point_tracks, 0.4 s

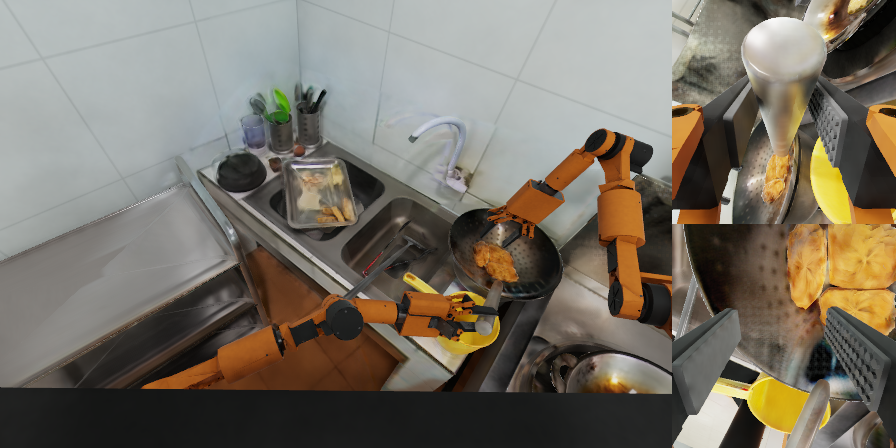R 427 40 864, -26 61 75, 92 40 -1, 56. L 312 198 665, 97 13 23, -21 91 35, 31. Base. Camera 858, 4 -62 -79
0: (525.3, 210.1, 0.775)
1: (481.1, 233.1, 0.864)
2: (507.1, 244.4, 0.864)
10: (434.3, 315.6, 0.637)
11: (481.5, 329.2, 0.674)
12: (490.7, 309.2, 0.655)
base: (0.000, 0.000, 0.000)

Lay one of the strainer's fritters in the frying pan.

0: (515.2, 224.8, 0.790)
1: (472.9, 245.7, 0.881)
2: (498.5, 256.9, 0.880)
10: (434.4, 315.5, 0.637)
11: (482.1, 328.1, 0.673)
12: (490.3, 310.2, 0.656)
